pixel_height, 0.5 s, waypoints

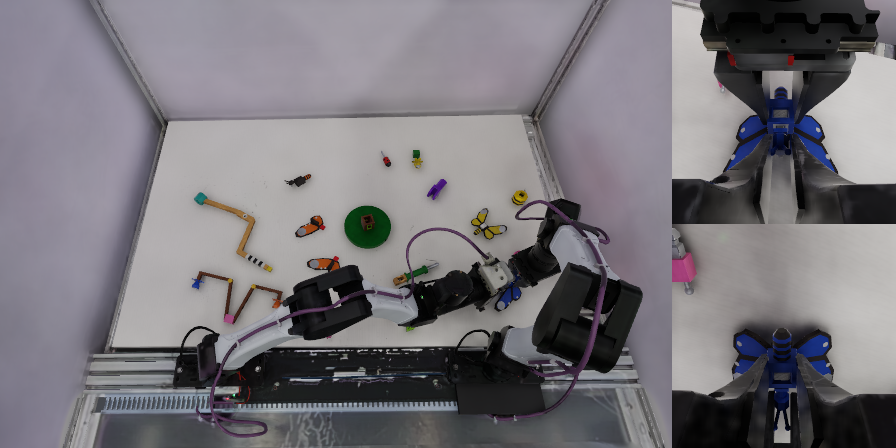R 403 930 349, 14 99 6, 35 1 -94, 20. L 361 917 334, 93 13 35, 35 -2 -94, 12. Camera 968, -3 88 48, 100 3 0

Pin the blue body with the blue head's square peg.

R517279038499500501480 L508279065501499495488
